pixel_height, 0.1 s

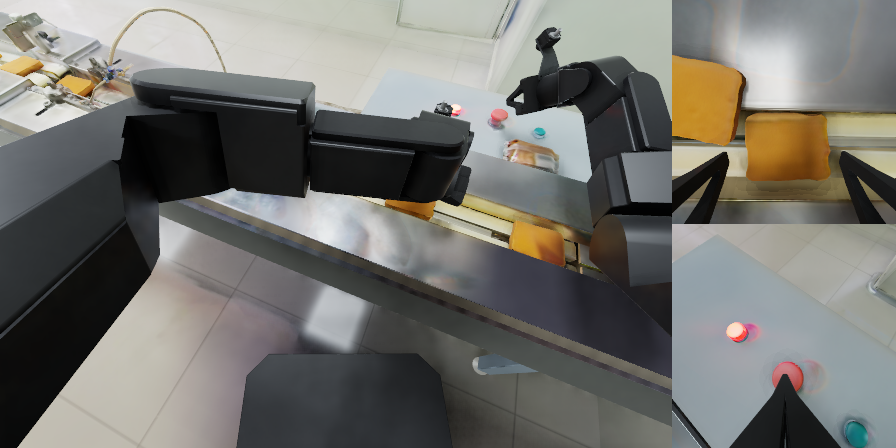R 395 386 549, -19 71 67, 96 -1 28, 0. L 146 395 314, 13 94 32, 93 0 -38, 99. Base. Camera 458, 0 86 51, 100 0 0

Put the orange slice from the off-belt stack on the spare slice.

R511101072 L414187061500500500501 B500500500
